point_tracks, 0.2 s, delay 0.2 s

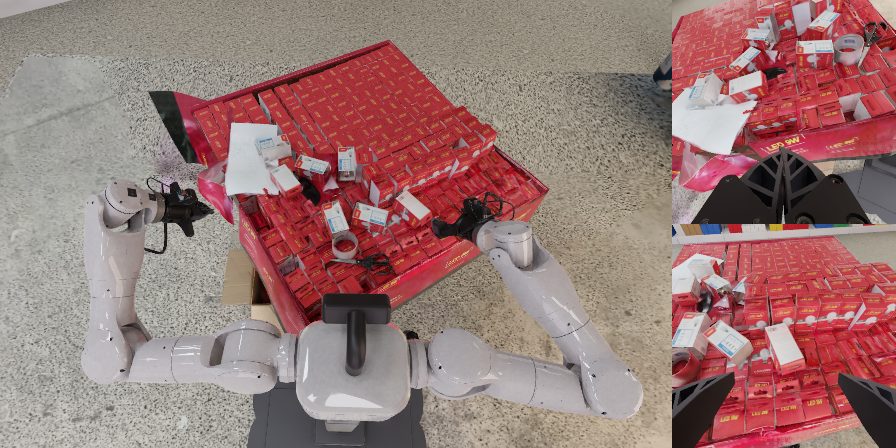R 310 -17 1093, -28 -29 91, 94 -29 20, 89. L -342 -33 1086, 50 3 86, 39 88 -26, 0. Camera 1169, 2 -50 -87
0: (476.3, 231.4, 0.984)
1: (431.9, 223.5, 1.082)
2: (467.2, 212.0, 1.104)
10: (171.4, 209.0, 0.983)
11: (210.7, 214.9, 1.084)
12: (208.3, 208.4, 1.089)

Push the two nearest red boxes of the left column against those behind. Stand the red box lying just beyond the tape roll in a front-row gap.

0: (454.4, 228.5, 1.003)
1: (413.1, 222.5, 1.104)
2: (448.1, 211.1, 1.125)
10: (189.1, 215.7, 0.987)
11: (224.6, 226.4, 1.088)
12: (223.7, 219.4, 1.094)
